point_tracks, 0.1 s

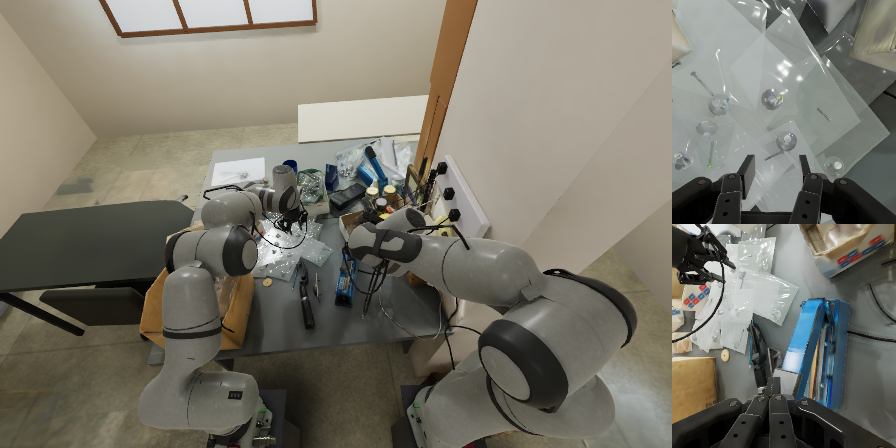R 51 119 1017, -44 38 82, 88 34 32, 0. L -185 28 1294, 3 64 77, 85 -42 31, 46. Camera 1082, -3 -64 -77
0: (368.0, 246.8, 0.919)
1: (347.8, 256.5, 1.013)
2: (352.7, 258.2, 1.020)
10: (291.4, 212.4, 1.202)
11: (301.9, 227.1, 1.304)
12: (288.9, 233.2, 1.284)

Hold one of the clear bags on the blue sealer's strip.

0: (368.0, 246.8, 0.919)
1: (347.8, 256.4, 1.013)
2: (352.6, 258.2, 1.020)
10: (292.7, 212.9, 1.213)
11: (303.0, 227.4, 1.315)
12: (290.0, 233.5, 1.294)
